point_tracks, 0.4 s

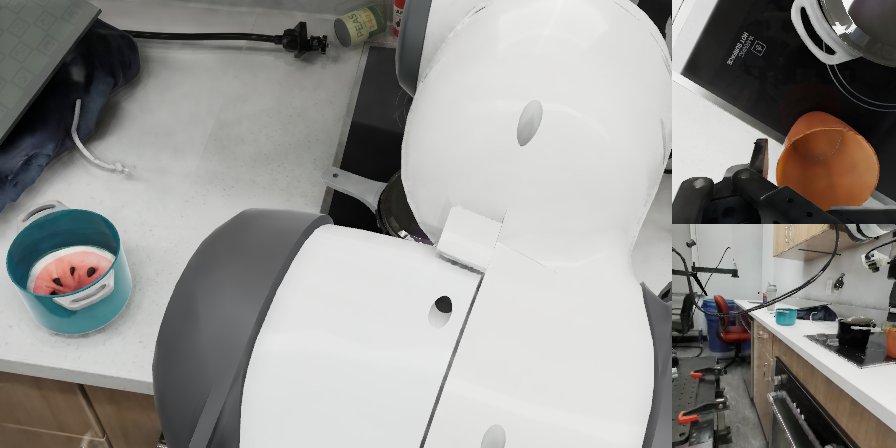R 214 -37 874, 1 66 75, -38 -69 61, 88. Camera 755, -3 -65 -76
0: (570.5, 96.0, 0.784)
1: (577.3, 224.5, 0.841)
2: (520.4, 152.9, 0.907)

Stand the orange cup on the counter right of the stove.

0: (574.8, 124.1, 0.813)
1: (581.5, 245.5, 0.872)
2: (526.2, 174.2, 0.937)
